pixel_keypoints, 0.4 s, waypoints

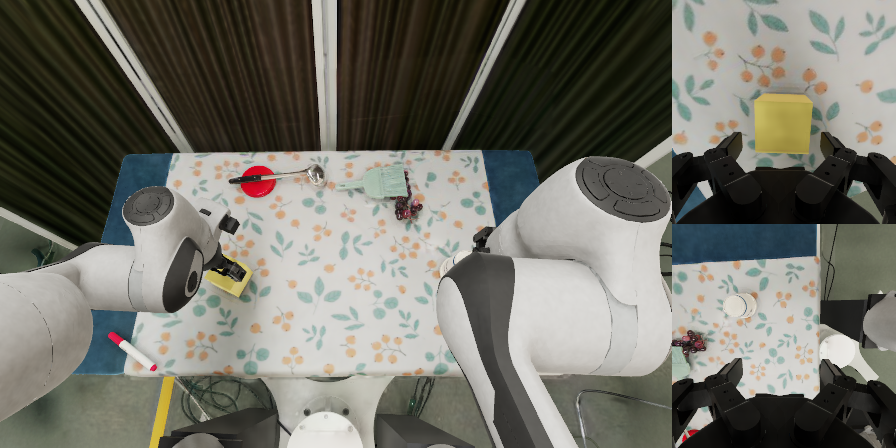R 224 105 586, 0 41 91, -6 91 -41, 85. L -258 99 811, 1 38 92, 91 38 -17, 85. Camera 882, -1 -39 -92

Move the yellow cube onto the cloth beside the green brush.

L376550569411588560374560560
